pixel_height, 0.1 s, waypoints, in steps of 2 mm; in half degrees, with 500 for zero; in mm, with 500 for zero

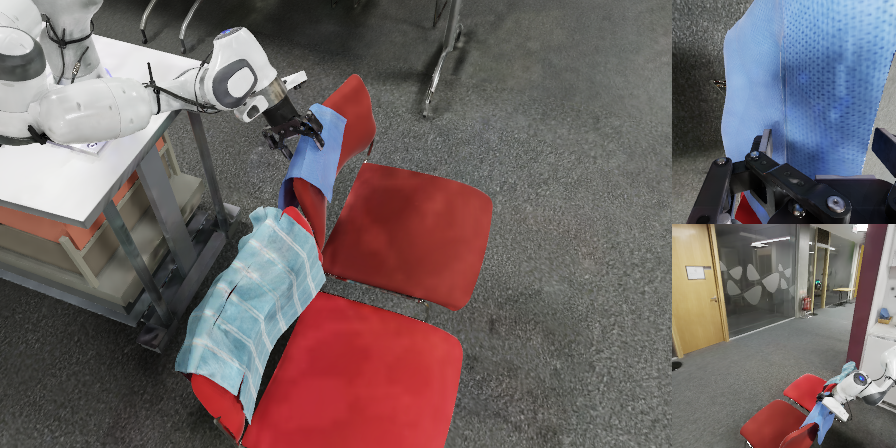R -69 971 945, 47 86 -20, 86 -49 -10, 88. Camera 1705, 0 80 60, 100 0 0

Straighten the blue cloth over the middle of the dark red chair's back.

R308154366500499500500
